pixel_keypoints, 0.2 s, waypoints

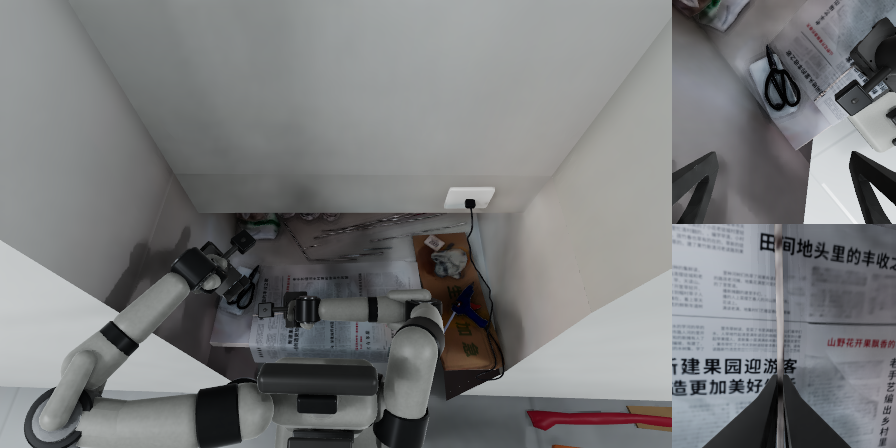R -138 274 1223, -27 31 91, -6 -95 31, 4. L -266 121 970, 3 20 98, 73 67 -16, 89. Camera 1241, -2 -50 -87

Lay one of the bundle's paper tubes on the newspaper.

R449636499442646500442638498
